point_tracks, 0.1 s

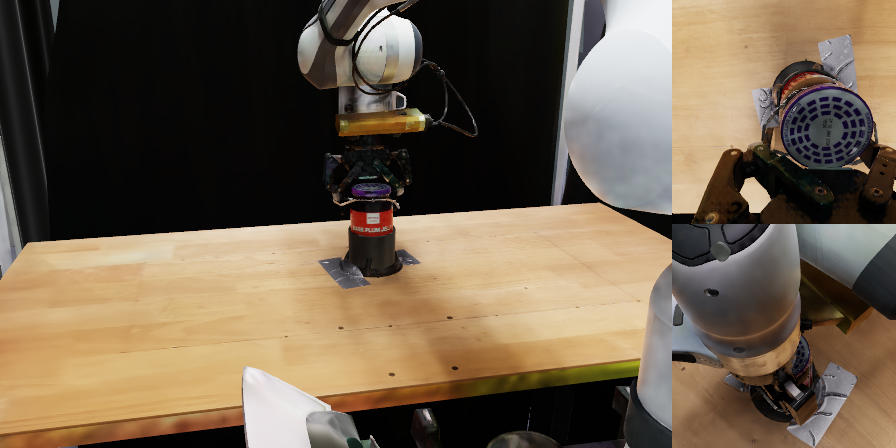R 56 -21 1094, 5 96 26, -99 8 -11, 83. Camera 435, -1 -94 -34
0: (365.6, 142.9, 1.062)
1: (397.5, 209.5, 1.099)
2: (338.8, 214.3, 1.088)

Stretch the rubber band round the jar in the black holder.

0: (374.8, 147.4, 0.999)
1: (404.8, 213.8, 1.057)
2: (343.7, 218.1, 1.047)
